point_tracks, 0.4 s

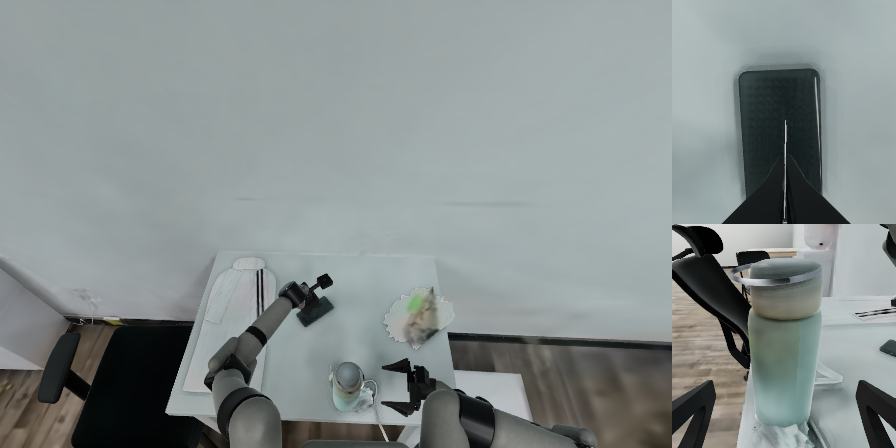R 137 445 970, -99 -4 11, 11 -74 66, 89. L -76 290 1247, 32 46 83, 55 62 -56, 1. Camera 1180, -3 -66 -75
0: (430.0, 389.1, 0.956)
1: (385.4, 406.4, 0.934)
2: (385.8, 365.1, 1.006)
10: (301.1, 295.5, 1.148)
11: (316.1, 307.6, 1.242)
12: (313.1, 303.3, 1.253)

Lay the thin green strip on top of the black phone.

0: (430.0, 389.1, 0.956)
1: (385.4, 406.6, 0.934)
2: (385.8, 364.9, 1.006)
10: (300.7, 297.0, 1.161)
11: (315.3, 309.1, 1.254)
12: (312.4, 305.0, 1.265)
